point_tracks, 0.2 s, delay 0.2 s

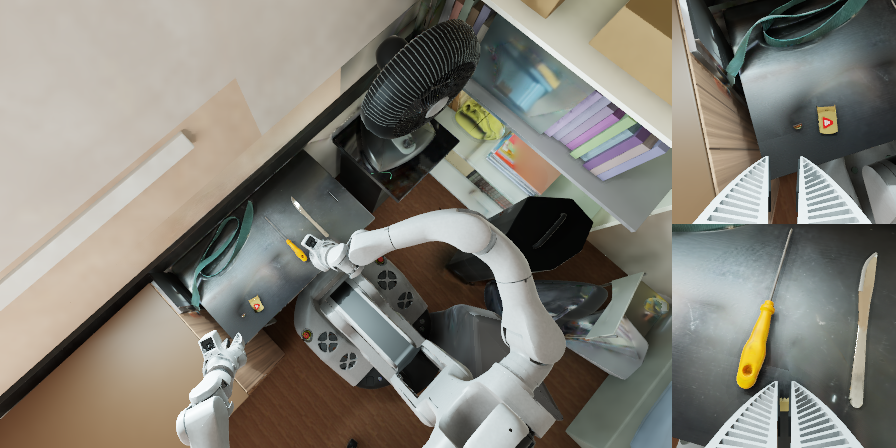R -79 99 1291, -32 0 95, 53 -83 18, 10. L -320 361 1104, -14 -7 99, 89 -44 10, 28. Camera 1300, 0 -21 -98
0: (323.8, 253.9, 1.178)
1: (312.0, 254.8, 1.289)
2: (316.6, 247.8, 1.294)
10: (227.0, 357.0, 0.985)
11: (240.2, 336.5, 1.106)
12: (226.1, 343.8, 1.101)

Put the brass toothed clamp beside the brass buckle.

0: (325.5, 255.4, 1.175)
1: (313.5, 256.2, 1.286)
2: (318.1, 249.1, 1.292)
10: (226.9, 357.1, 0.985)
11: (240.4, 336.4, 1.106)
12: (225.8, 343.9, 1.101)
